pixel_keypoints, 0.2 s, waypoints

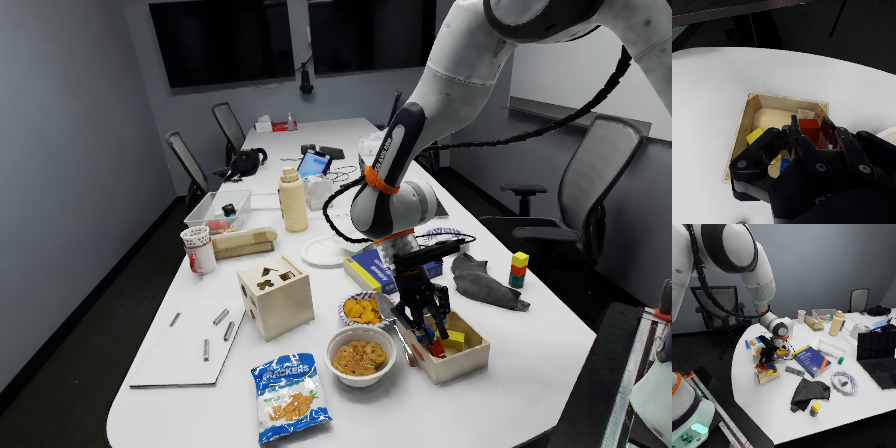R 207 235 737, 35 91 -22, -89 26 -37, 38. Camera 618, -9 -90 -42

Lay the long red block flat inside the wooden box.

R576587500603666491595672510
